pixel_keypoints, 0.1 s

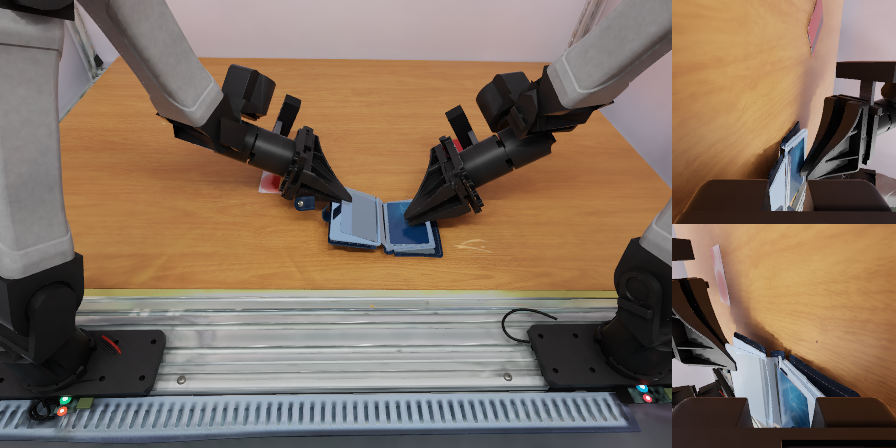R 111 -10 562, -83 41 37, 55 63 54, 12. L 11 -37 580, 91 31 27, 41 -64 -65, 2. Camera 425, 2 -70 -71

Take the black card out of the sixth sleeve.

R660435504574484508586506512 L429420500510457502504468497
